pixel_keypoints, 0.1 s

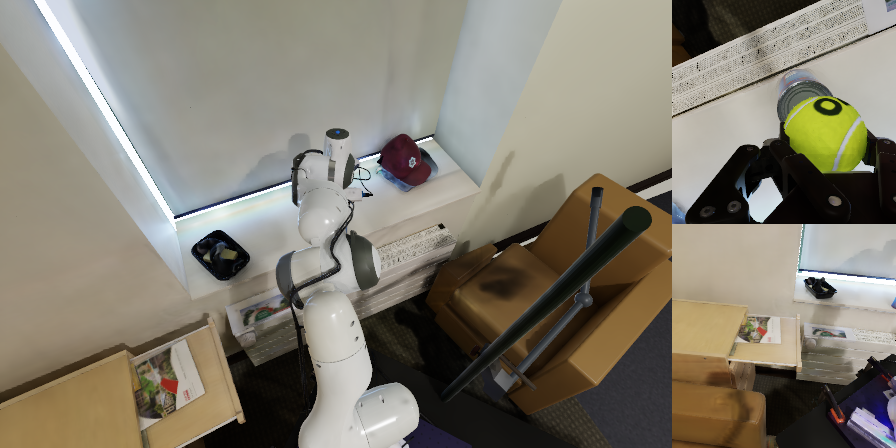R 4 -57 1321, 0 60 80, -100 3 -3, 60. Camera 1253, 0 -61 -80

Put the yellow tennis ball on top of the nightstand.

R501441495507475494496475495
